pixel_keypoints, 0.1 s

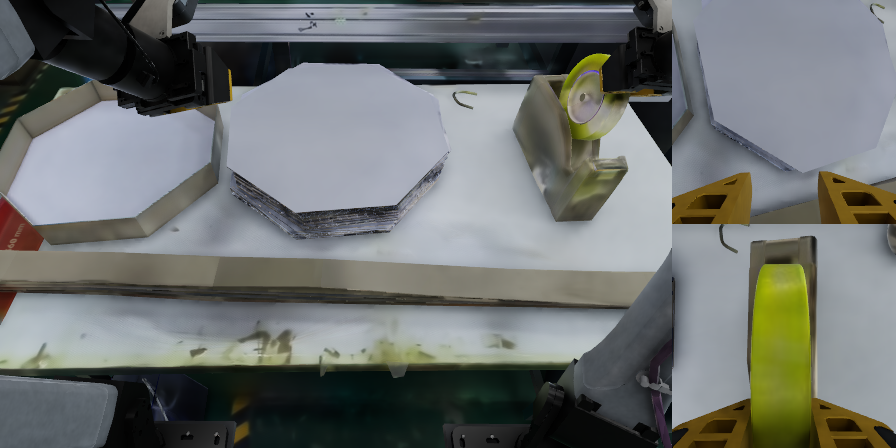R 394 -193 601, -16 11 98, 99 5 15, 21. L -148 -149 496, 36 0 93, 93 -8 -36, 29. Camera 551, 0 -61 -80

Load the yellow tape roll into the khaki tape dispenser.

R849230501769297507782297499 L288251500392302498354315502
